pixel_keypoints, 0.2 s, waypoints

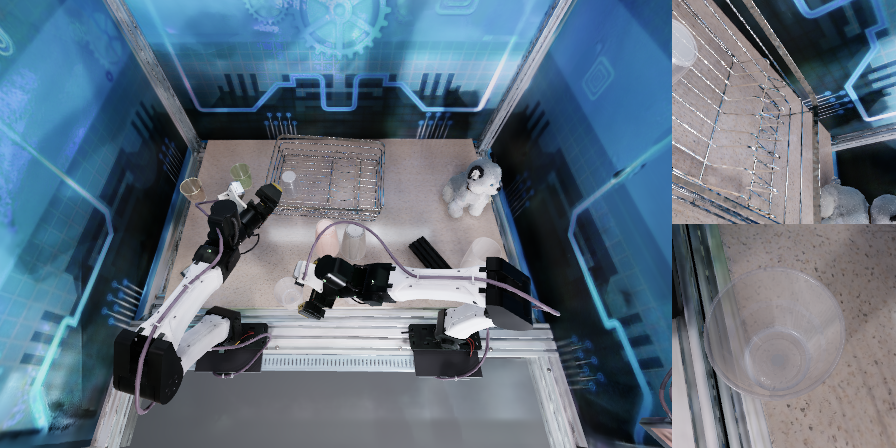R -75 174 840, -69 20 70, 25 -84 48, 92. L -179 -72 871, 44 -62 65, 50 -44 -75, 93. Camera 957, 0 -50 -87

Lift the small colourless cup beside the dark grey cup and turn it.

R503593500466629498478567502 L408502493442443481429473494
